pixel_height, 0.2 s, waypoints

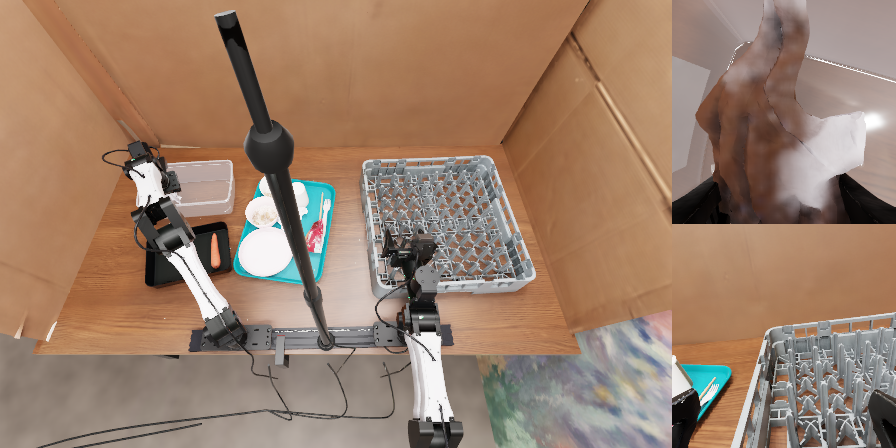R 209 811 411, -10 3 99, 98 15 10, 92. L -581 940 643, -19 93 31, 92 7 38, 50. Camera 1018, 1 88 48, 100 -1 0

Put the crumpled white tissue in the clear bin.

R404234208 L173196051496501497460
